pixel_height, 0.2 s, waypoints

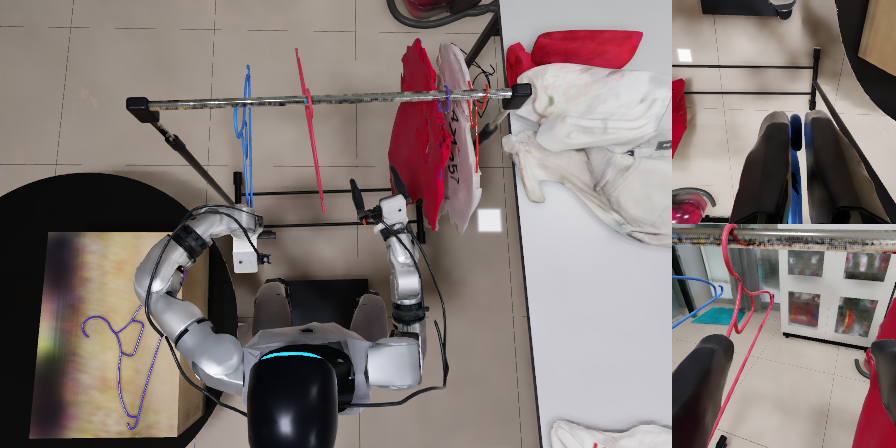R 107 955 270, -32 9 94, 95 2 32, 77. L -155 1051 164, -1 100 -1, -100 -1 -5, 5. Camera 1863, 3 98 18, 100 -3 0

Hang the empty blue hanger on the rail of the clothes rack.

R374178908 L251224807500500500495
